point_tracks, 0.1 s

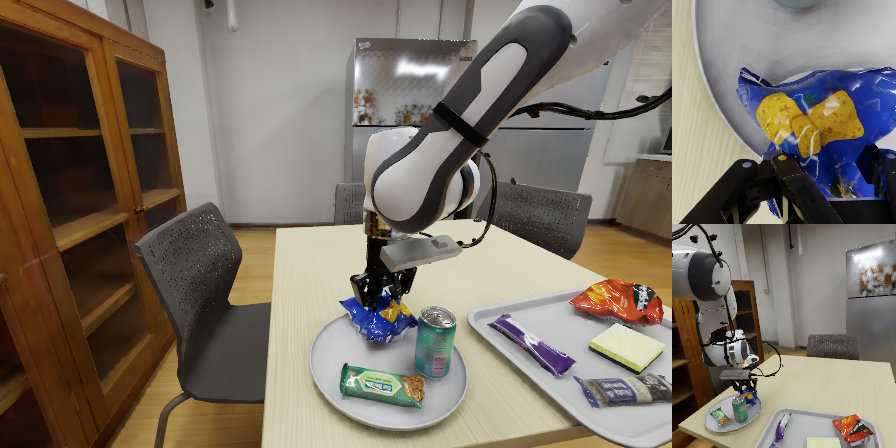R 92 175 576, 0 95 32, -89 14 -43, 46. Camera 394, 0 -95 -32
0: (386.0, 256.9, 0.539)
1: (395.8, 307.7, 0.591)
2: (368.5, 316.7, 0.562)

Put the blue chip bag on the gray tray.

0: (386.8, 255.0, 0.537)
1: (395.9, 306.3, 0.588)
2: (369.8, 314.8, 0.561)
